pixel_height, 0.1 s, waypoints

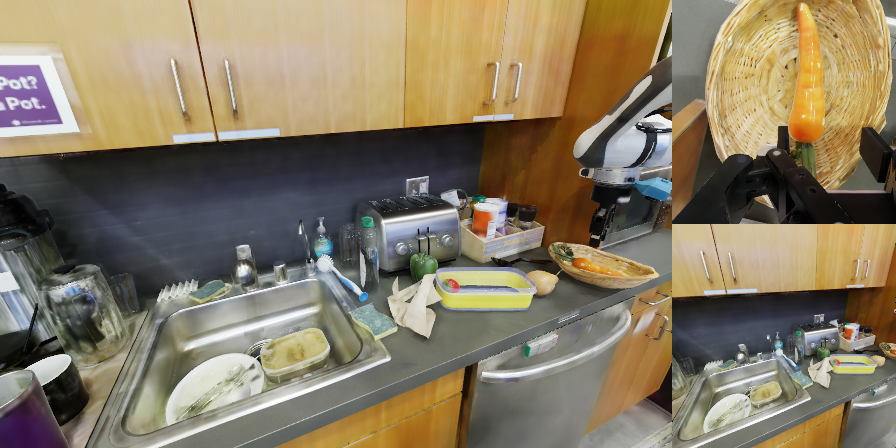R 724 355 705, 0 100 0, -79 0 -61, 56. Camera 485, -2 34 94, 100 6 0

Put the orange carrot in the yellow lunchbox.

R592256080501501500501
